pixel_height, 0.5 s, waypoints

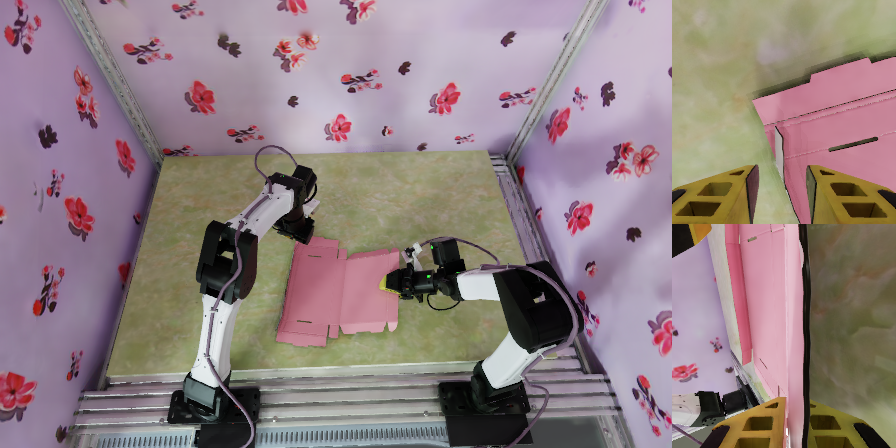R 129 929 420, -88 46 10, 46 89 -6, 2. L -100 931 567, 3 100 7, 91 1 -41, 27. Camera 986, 1 84 55, 100 -1 0

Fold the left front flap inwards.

R383286056500500500498 L298242037500499499501
